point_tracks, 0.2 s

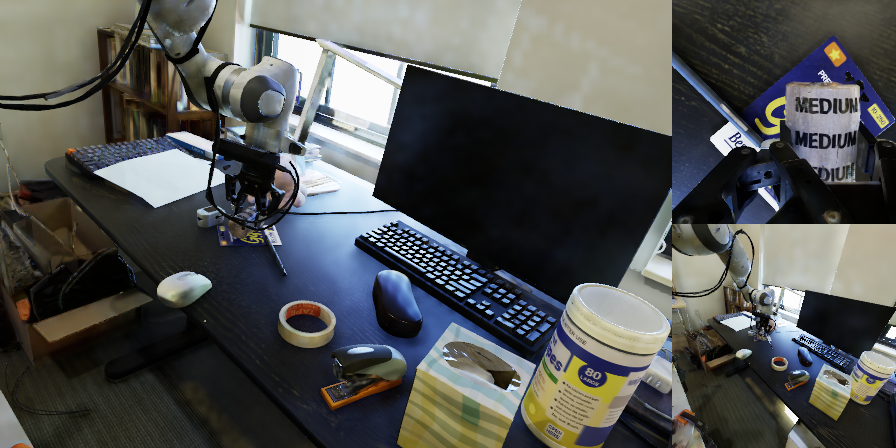R -198 -5 983, -26 92 29, -91 -33 25, 47. Camera 483, 15 -89 -43
0: (258.2, 169.9, 0.949)
1: (260.0, 226.6, 0.975)
2: (234.2, 216.7, 0.991)

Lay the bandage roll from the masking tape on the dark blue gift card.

0: (257.8, 171.1, 0.956)
1: (253.1, 225.3, 0.981)
2: (242.7, 221.8, 0.989)
